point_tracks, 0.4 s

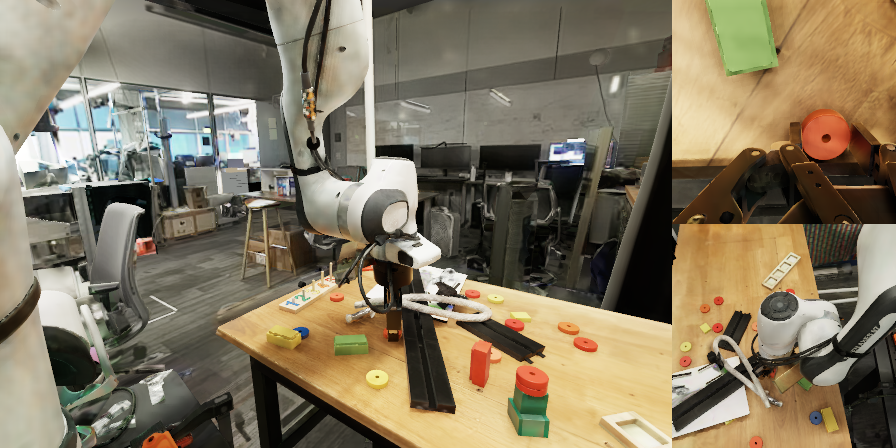R 114 215 674, 3 95 30, 13 -30 95, 35. Camera 375, -3 -98 -22
0: (393.3, 276.2, 0.639)
1: (392.7, 338.3, 0.648)
2: (391.8, 321.9, 0.701)

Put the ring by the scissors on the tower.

0: (387.5, 252.5, 0.623)
1: (386.8, 311.5, 0.649)
2: (386.6, 306.0, 0.668)
